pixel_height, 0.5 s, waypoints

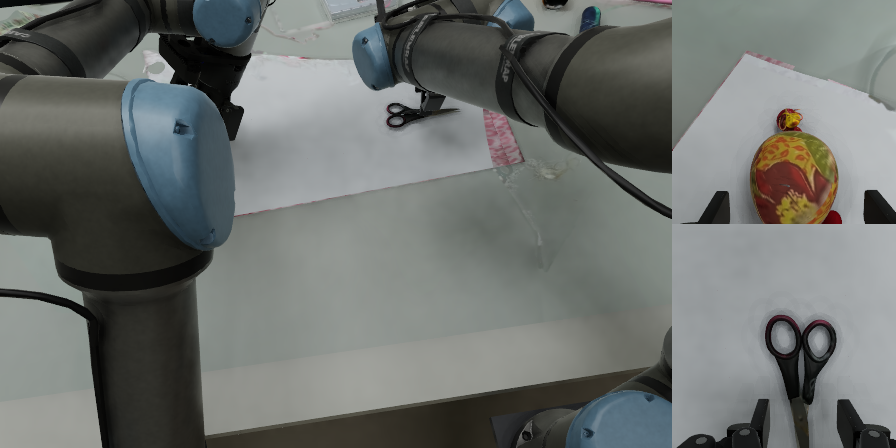R 154 808 666, 1 100 0, -8 0 100, 48. L -238 795 578, -44 82 -37, -64 0 77, 87. Camera 856, 0 89 46, 100 0 0

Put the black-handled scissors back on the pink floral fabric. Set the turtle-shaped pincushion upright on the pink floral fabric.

R431062138500500500501 L187088165500501499501
